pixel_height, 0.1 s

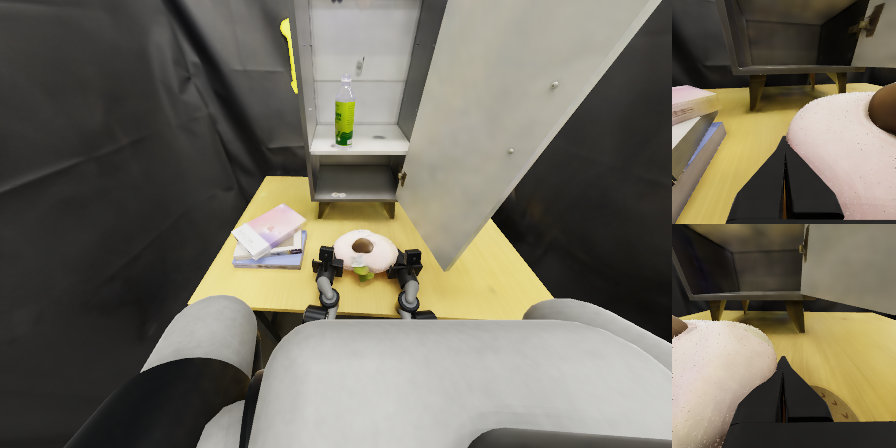R 210 533 408, -8 -1 100, 100 0 8, 0. L -14 539 421, 19 0 98, 98 2 -19, 0. Base. Camera 597, 0 70 71, 100 1 0

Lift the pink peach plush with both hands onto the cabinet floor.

R394251064499497501500 L336249061500503499500
